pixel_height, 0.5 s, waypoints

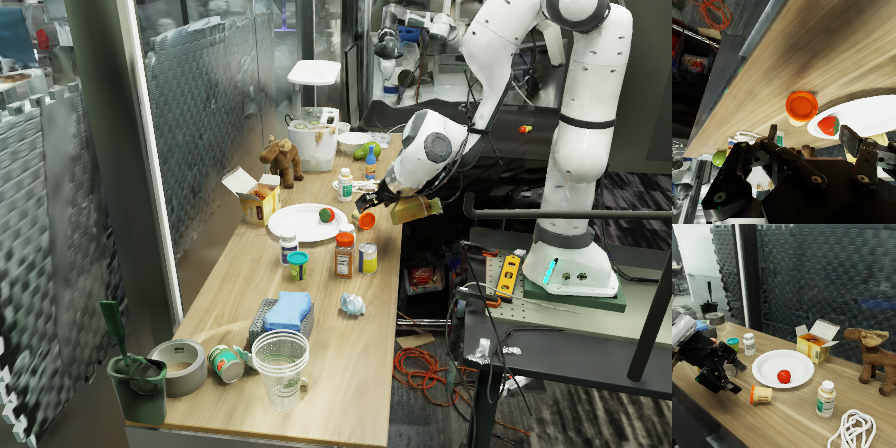R 96 692 1363, -36 73 58, -86 -1 -51, 75. Camera 769, 0 48 88, 100 0 0

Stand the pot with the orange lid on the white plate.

R372210071504501502499
